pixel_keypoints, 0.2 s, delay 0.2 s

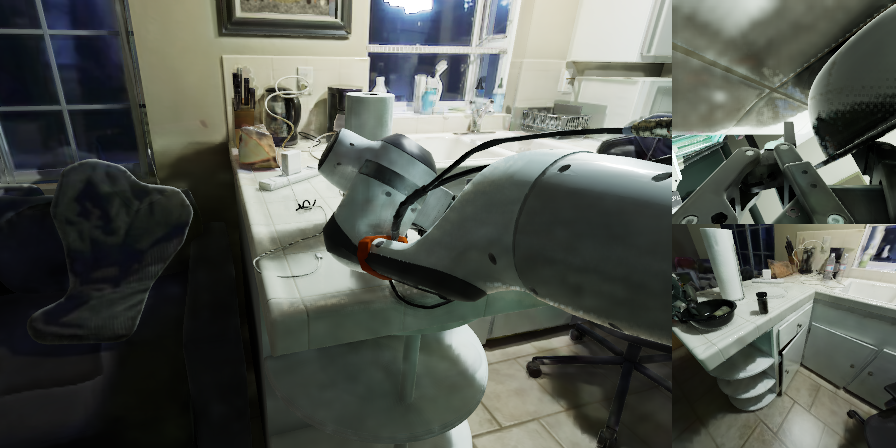R 268 44 700, 82 44 37, 14 -77 62, 43. Camera 660, 1 -92 -38

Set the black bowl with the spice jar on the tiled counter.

R597482486649554483645506489
